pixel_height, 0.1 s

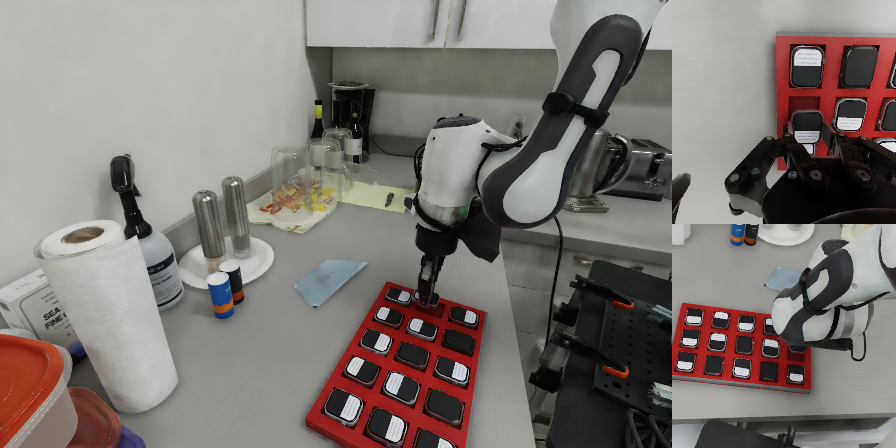R 189 435 509, 0 100 -2, -44 -1 -90, 41. Camera 483, 1 48 88, 100 -2 0

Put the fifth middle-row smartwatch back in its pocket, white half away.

R432297045502500501460
